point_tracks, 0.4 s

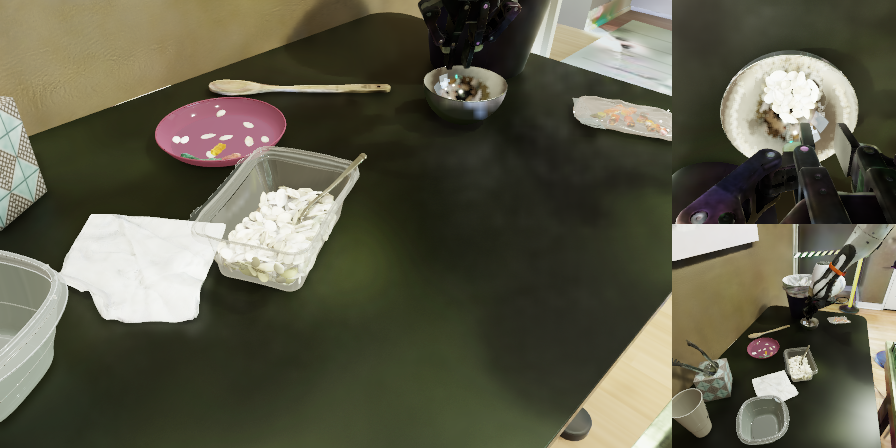R 170 -232 818, -4 61 79, -99 10 -13, 22. Camera 435, -1 -78 -62
0: (477.4, -23.2, 0.723)
1: (472.2, 57.1, 0.820)
2: (443.1, 59.0, 0.815)

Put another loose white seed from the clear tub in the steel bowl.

0: (447.8, -21.4, 0.670)
1: (449.4, 67.6, 0.762)
2: (416.9, 69.4, 0.759)
